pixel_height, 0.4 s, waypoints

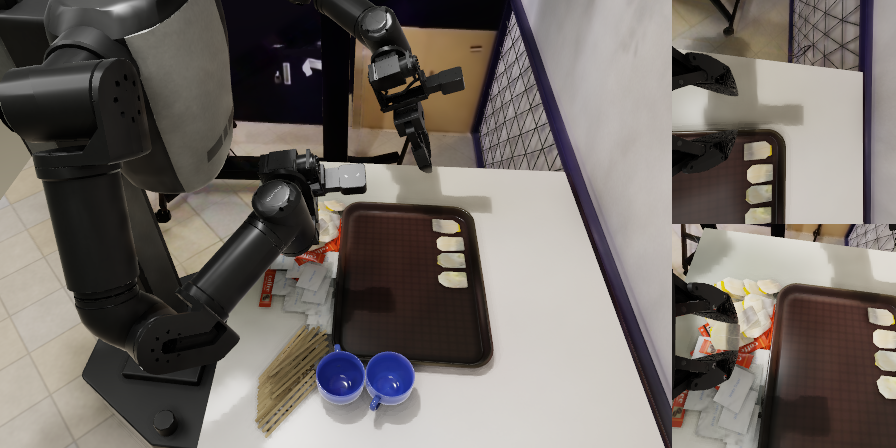R -43 795 706, 15 94 30, 4 29 -96, 37. L 215 763 886, 42 91 -3, -8 0 -100, 47. Camera 886, 0 74 67, 100 0 0

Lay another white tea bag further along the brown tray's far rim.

R344240091493503498493 L428163122499500499500
